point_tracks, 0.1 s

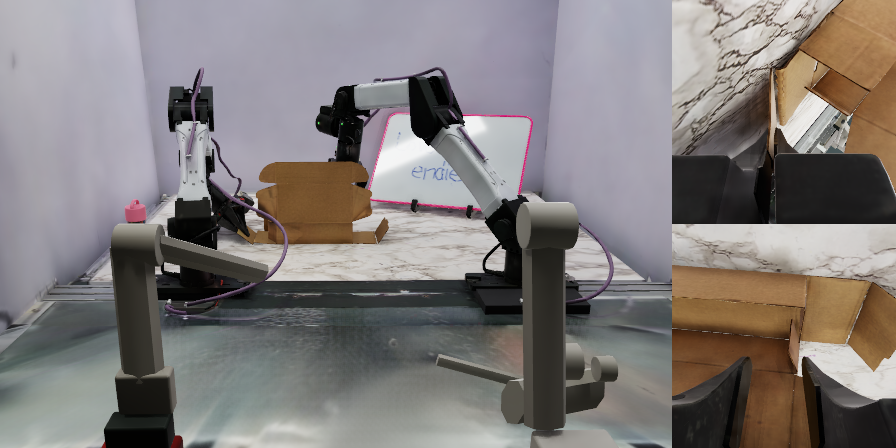R 19 -52 1465, -11 94 33, 99 9 8, 41. L -216 20 1463, 74 67 -5, 64 -74 -21, 1. Camera 461, 0 -96 -29
0: (349.9, 153.0, 1.426)
1: (331.3, 200.9, 1.463)
2: (356.6, 203.3, 1.468)
10: (208.2, 198.9, 1.469)
11: (247.9, 229.2, 1.461)
12: (242.5, 235.6, 1.465)

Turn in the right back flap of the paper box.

0: (353.3, 151.9, 1.423)
1: (337.8, 201.0, 1.462)
2: (363.9, 201.8, 1.464)
10: (208.2, 198.9, 1.469)
11: (247.8, 229.3, 1.461)
12: (242.6, 235.5, 1.465)
